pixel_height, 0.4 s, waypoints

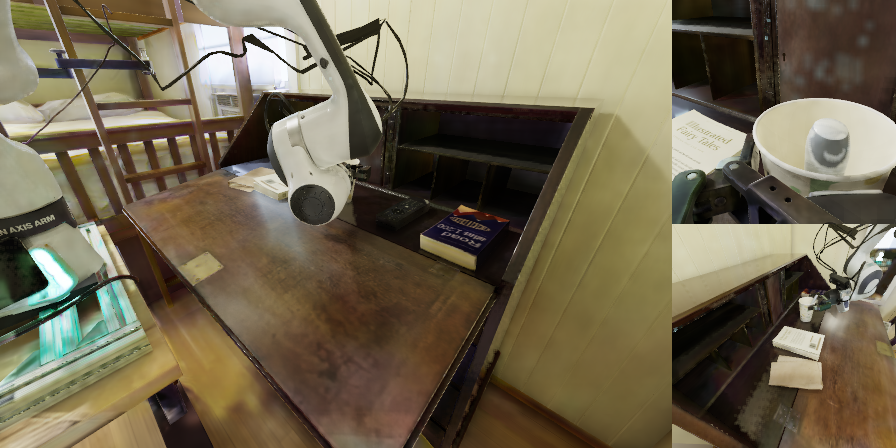R 17 213 710, 15 12 98, 99 1 -15, 84. Camera 305, 0 48 88, 100 1 0

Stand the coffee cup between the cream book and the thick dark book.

R343167090500500500501
